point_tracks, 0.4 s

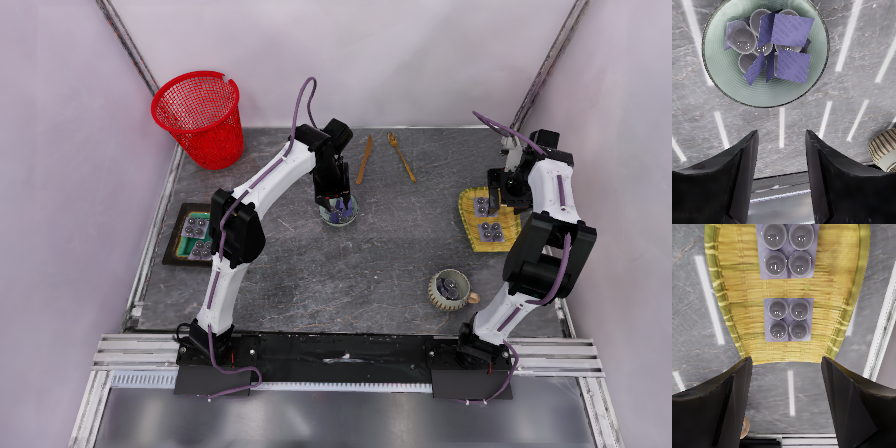R 437 -40 962, 5 18 98, 100 -1 -5, 62. L 5 -51 985, 22 38 90, 97 -15 -18, 40. Camera 956, -4 -49 -87
0: (524.3, 197.0, 0.844)
1: (487.4, 208.9, 0.964)
2: (519.5, 208.5, 0.960)
10: (326.8, 183.4, 0.877)
11: (348.7, 203.0, 0.980)
12: (326.8, 206.6, 0.990)

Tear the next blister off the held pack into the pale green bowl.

0: (525.5, 198.4, 0.830)
1: (487.5, 211.2, 0.949)
2: (520.1, 210.9, 0.946)
10: (324.3, 181.0, 0.861)
11: (347.5, 200.3, 0.964)
12: (325.3, 204.1, 0.975)
